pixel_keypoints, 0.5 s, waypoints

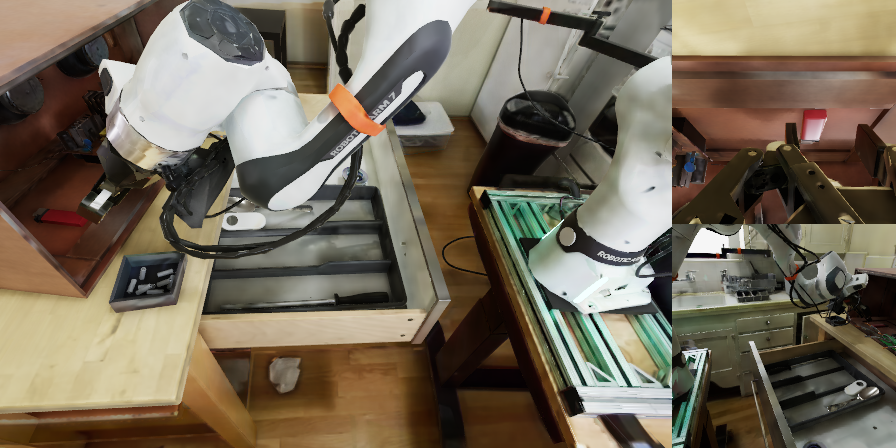R -340 -32 475, -72 39 57, -13 74 -66, 48. Camera 414, 6 -67 -74

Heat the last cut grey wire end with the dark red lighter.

R274411517264446517232497512
